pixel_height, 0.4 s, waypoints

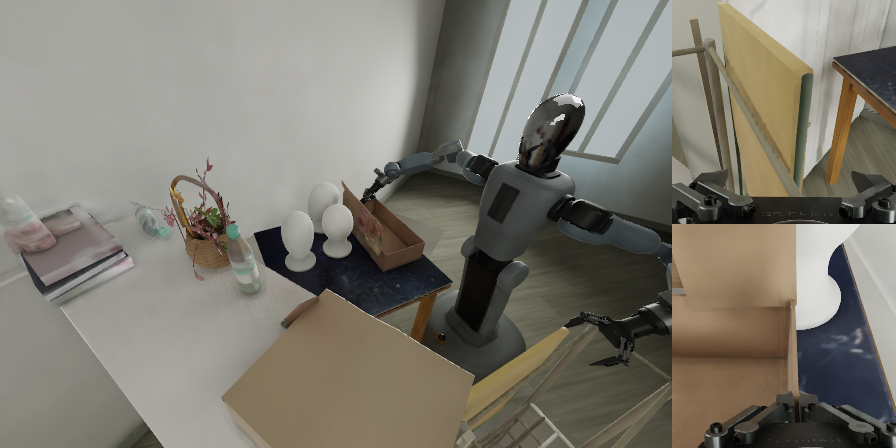R 146 920 1445, -67 67 -32, -43 0 90, 4. L 659 718 405, -83 56 -4, -5 0 100, 103. Camera 1010, 0 59 80, 100 0 0

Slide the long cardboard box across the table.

R360206090500500500496
